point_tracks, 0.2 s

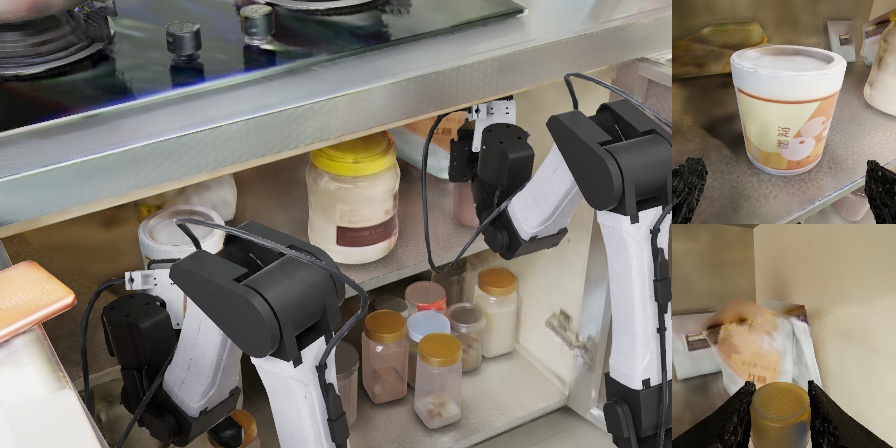R 203 -138 1521, -2 -62 79, 100 -3 1, 33. L -199 99 1309, 0 -44 90, 100 -3 -1, 94. Camera 861, -2 -84 -54
0: (490.9, 176.1, 1.426)
1: (460.5, 127.3, 1.521)
2: (497.9, 126.3, 1.521)
10: (158.2, 359.1, 1.201)
11: (218.9, 303.4, 1.308)
12: (126.0, 306.4, 1.310)

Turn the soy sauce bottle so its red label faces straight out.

0: (477.4, 176.9, 1.431)
1: (473.2, 128.3, 1.529)
2: (505.6, 131.3, 1.519)
10: (158.2, 359.1, 1.201)
11: (219.0, 303.3, 1.308)
12: (125.8, 306.4, 1.310)
